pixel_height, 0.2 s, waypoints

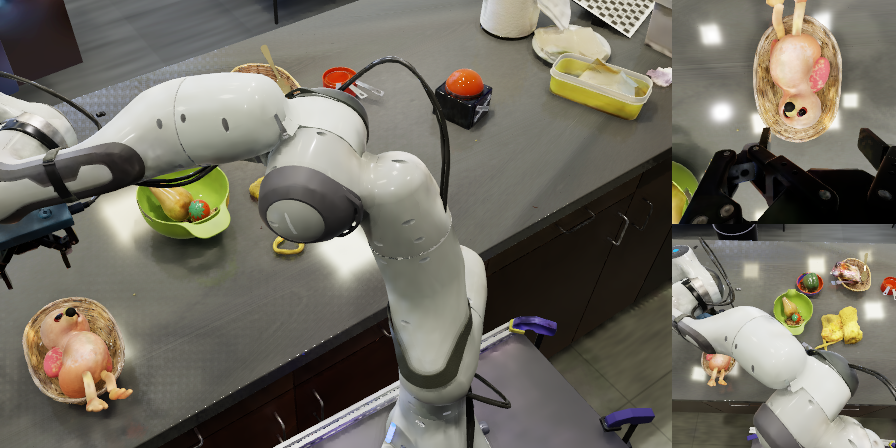R -478 910 737, 5 99 -10, -88 0 -48, 88. Camera 1118, 0 73 68, 100 0 0

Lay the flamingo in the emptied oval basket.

R039276207501500500500
